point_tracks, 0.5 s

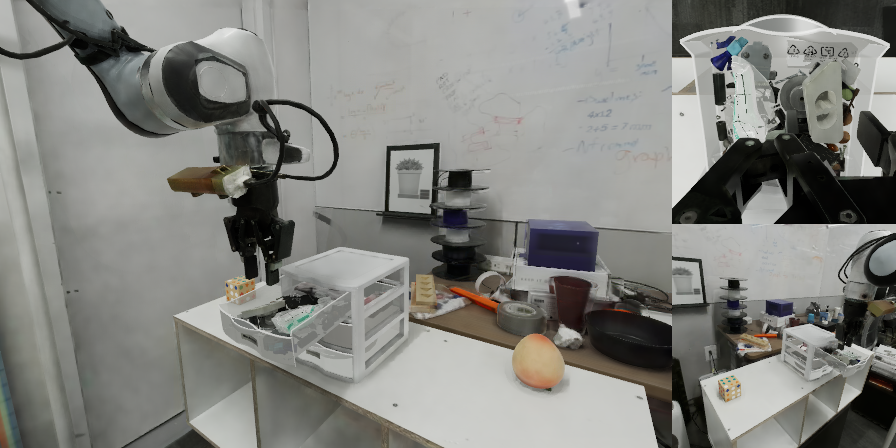R -118 82 527, 4 98 19, -79 -8 60, 48. Camera 366, -3 -98 -18
0: (255.0, 200.4, 0.504)
1: (276.5, 279.2, 0.507)
2: (248.2, 271.7, 0.548)

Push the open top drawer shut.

0: (252.6, 196.1, 0.501)
1: (273.3, 275.9, 0.501)
2: (245.2, 268.8, 0.542)
